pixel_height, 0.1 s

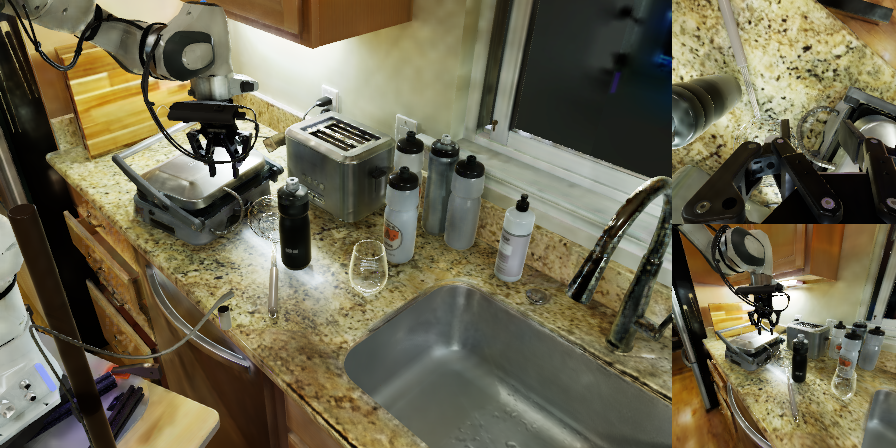R -242 602 1060, 2 99 -10, -98 4 20, 46. Camera 830, 0 57 82, 100 0 0

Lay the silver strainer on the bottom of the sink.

R226184222509494508501
